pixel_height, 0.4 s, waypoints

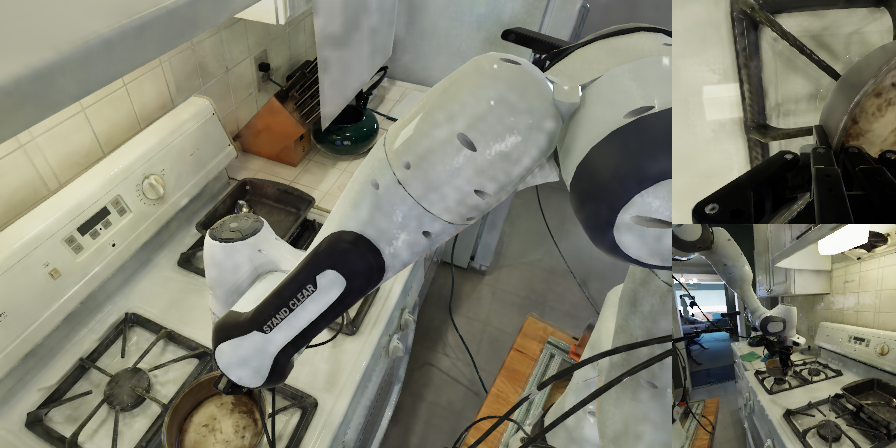R -150 718 323, -7 99 -15, -48 -17 -86, 5. Camera 777, 0 71 71, 100 0 0

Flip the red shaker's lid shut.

R247389052500500501535
